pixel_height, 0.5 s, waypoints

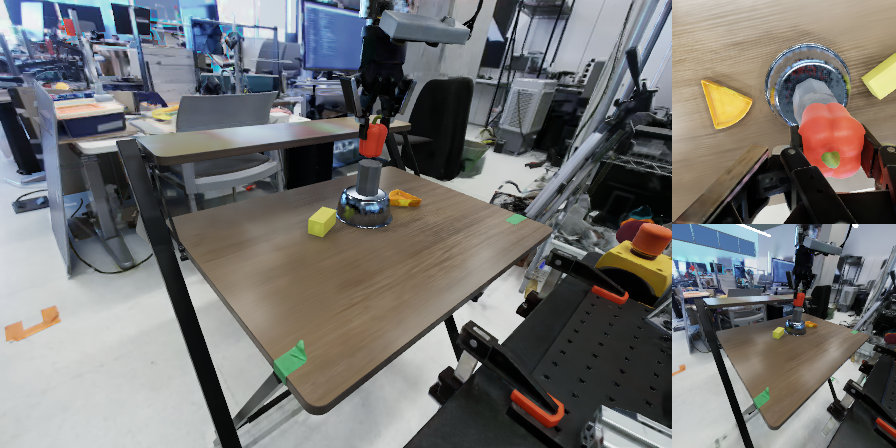R 78 131 596, 1 100 -1, -87 0 -49, 42. Camera 282, 4 48 88, 100 -8 0

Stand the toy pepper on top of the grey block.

R373140138500500500467
